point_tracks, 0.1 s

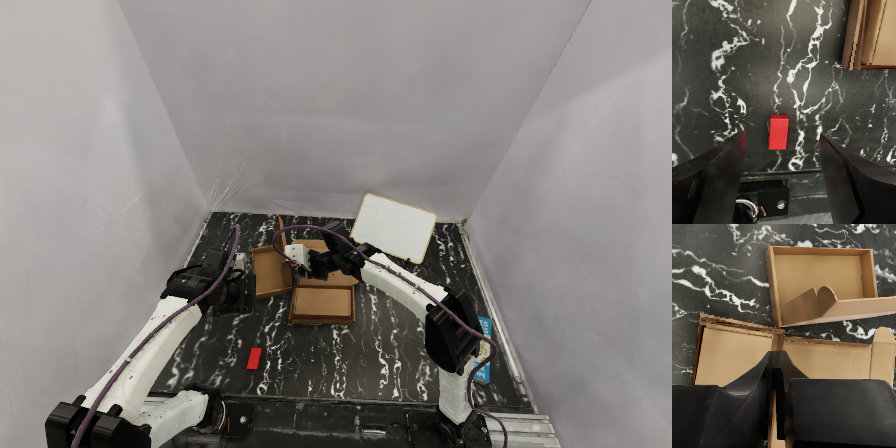R -103 149 819, -84 30 46, -10 -91 41, 3. L -256 236 760, 9 29 95, 99 -10 -6, 57. Camera 887, 3 -68 -73
0: (335.2, 264.5, 0.764)
1: (301.9, 277.5, 0.814)
2: (301.5, 270.0, 0.823)
10: (222.8, 308.9, 0.646)
11: (257.3, 307.6, 0.757)
12: (230.4, 309.9, 0.762)

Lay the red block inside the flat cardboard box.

0: (335.6, 262.5, 0.785)
1: (302.1, 272.5, 0.836)
2: (302.5, 265.8, 0.846)
10: (227.0, 321.6, 0.647)
11: (258.2, 321.4, 0.759)
12: (230.1, 323.1, 0.759)
